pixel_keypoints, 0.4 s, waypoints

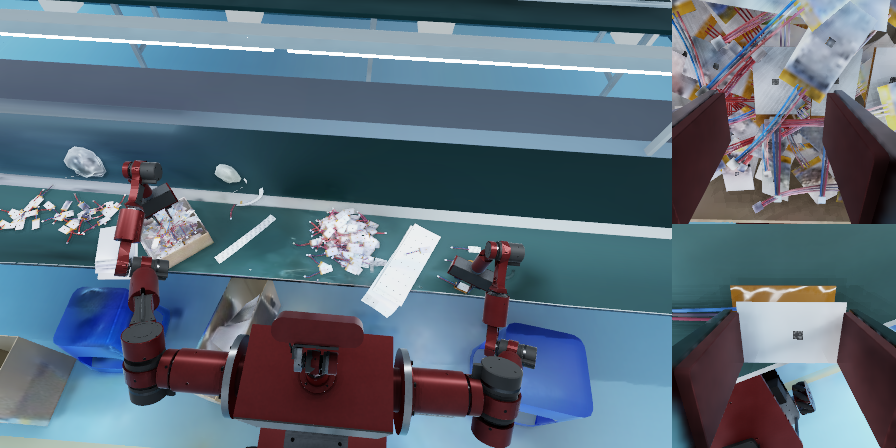R 489 238 1397, 0 54 84, 87 41 -26, 42. L -673 -21 1424, -2 53 85, 79 -51 34, 41. Camera 1335, 1 -53 -84

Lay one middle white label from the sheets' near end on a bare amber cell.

R637572502620588501632597503 L316465500337485501320499499
